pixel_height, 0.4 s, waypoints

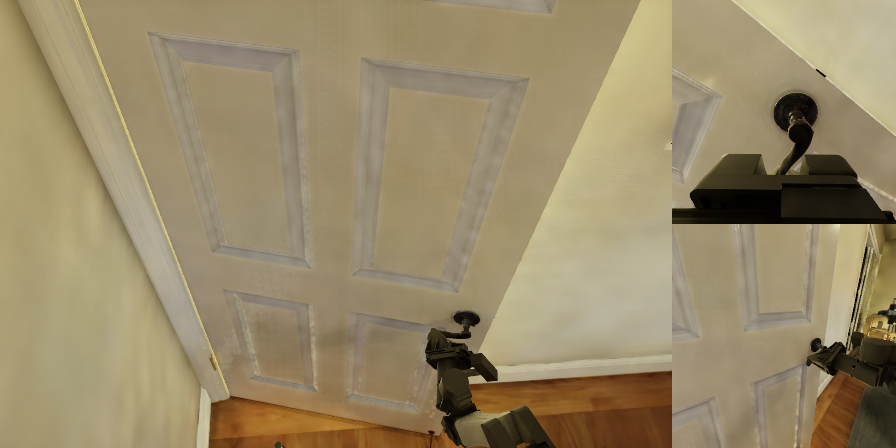R 244 1280 651, 15 2 99, 56 83 -10, 11. Camera 1370, 0 79 61, 100 0 0

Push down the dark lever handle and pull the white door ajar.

R425372119510524538489
